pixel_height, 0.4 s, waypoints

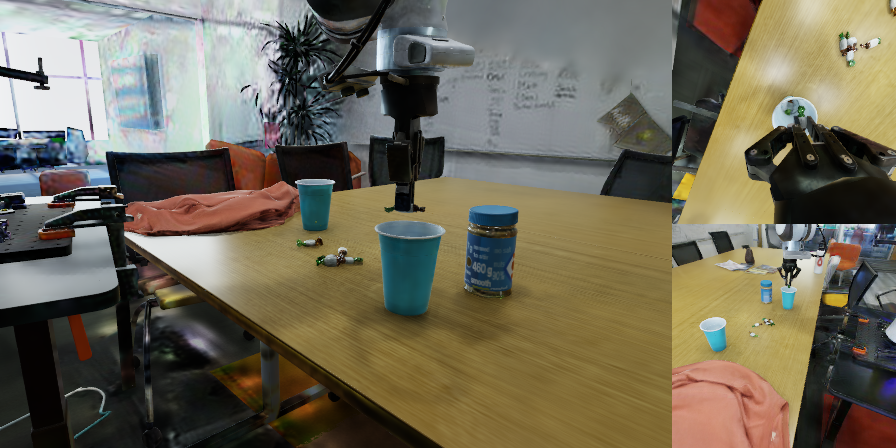R 96 110 608, -1 100 2, 35 -2 94, 18. Camera 267, 0 23 97, 100 0 0

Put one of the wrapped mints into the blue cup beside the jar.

R410202156498498499482
